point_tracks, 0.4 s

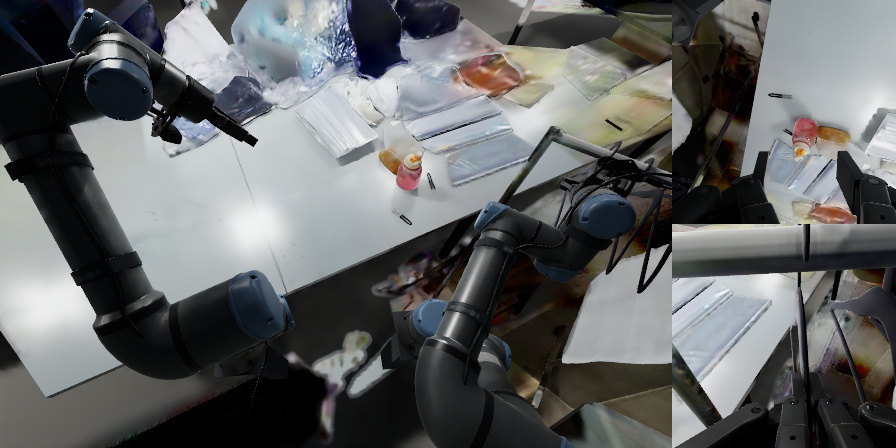R 650 -93 767, 54 -27 80, 77 53 -34, 5. L -208 -205 687, 55 28 79, -60 -53 60, 48. Camera 1086, -1 -52 -85
0: (589.9, 197.8, 0.671)
1: (577.5, 186.5, 0.771)
2: (587.7, 191.2, 0.763)
10: (201.4, 106.8, 0.593)
11: (242.1, 132.4, 0.708)
12: (253.9, 142.3, 0.667)

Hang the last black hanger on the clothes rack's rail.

0: (585.9, 201.0, 0.683)
1: (576.7, 188.2, 0.779)
2: (584.7, 191.9, 0.773)
10: (201.5, 106.6, 0.592)
11: (242.0, 132.2, 0.708)
12: (253.9, 142.2, 0.667)
